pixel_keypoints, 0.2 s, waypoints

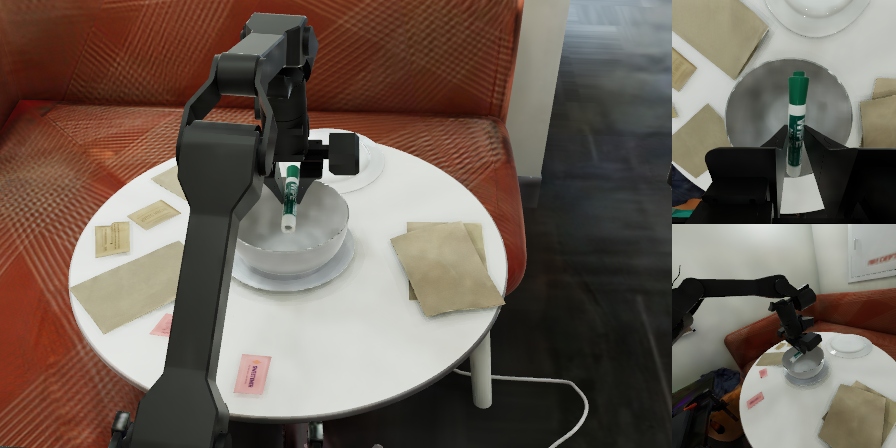R -62 -37 1174, 2 72 69, 100 0 -2, 14. Camera 790, 0 -79 -62

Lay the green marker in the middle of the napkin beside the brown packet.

R443339491438446493459446493
